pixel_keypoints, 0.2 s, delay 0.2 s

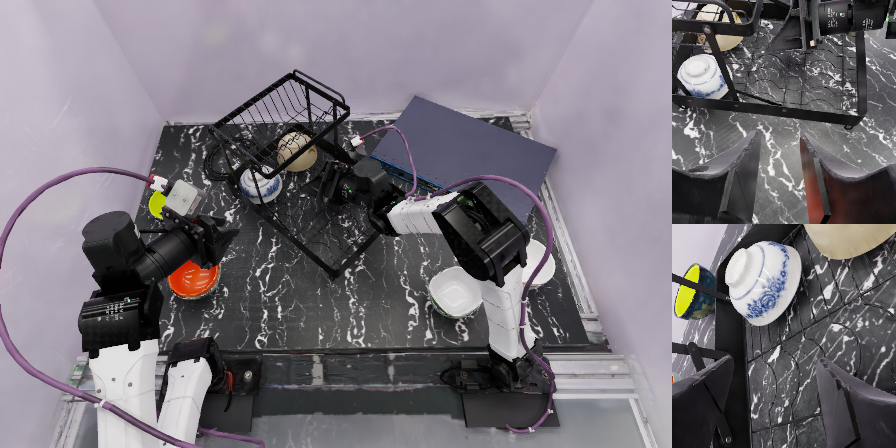R -55 -90 930, -73 -40 55, 60 -1 80, 62. L -195 3 661, 55 -55 63, 83 47 -31, 31. Camera 850, -2 -51 -86

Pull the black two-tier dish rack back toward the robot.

R512471498464440490486444498 L336566500401512501382494499
